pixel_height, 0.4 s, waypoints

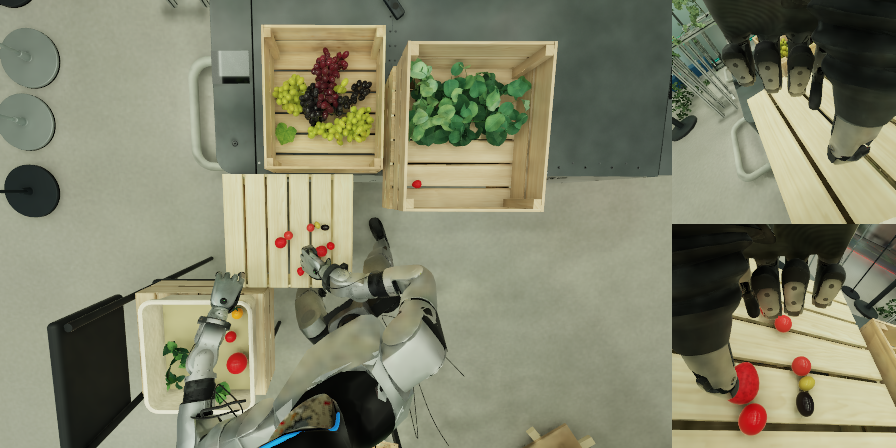R -61 792 -180, 11 99 -1, -98 11 17, 62, tips -14 54 143, -12 138 145, -20 81 88, -31 82 80, -48 89 77. L -291 729 -248, -8 99 -11, 23 13 96, 45, tips 4 64 143, 3 124 144, 11 84 89, 24 88 82, 39 94 78. Camera 987, 0 99 -10, 100 0 0

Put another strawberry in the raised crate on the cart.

R315260193499498500503t500501500r500500500 L240281258502503499504t500500500i500500500
